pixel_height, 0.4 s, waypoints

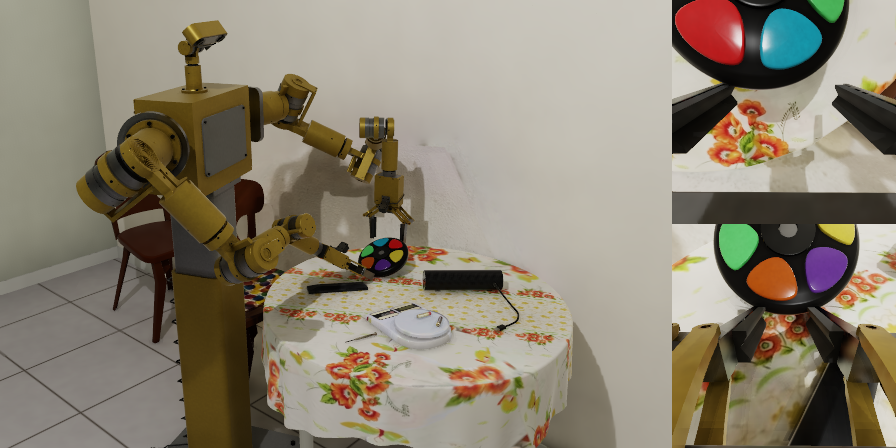R 84 859 1917, 61 58 54, 66 0 -75, 43. L 167 812 2052, 1 100 1, -87 0 49, 91. Camera 875, 0 34 94, 100 0 0

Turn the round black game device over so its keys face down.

R364272017501500499499 L386237083499502501500
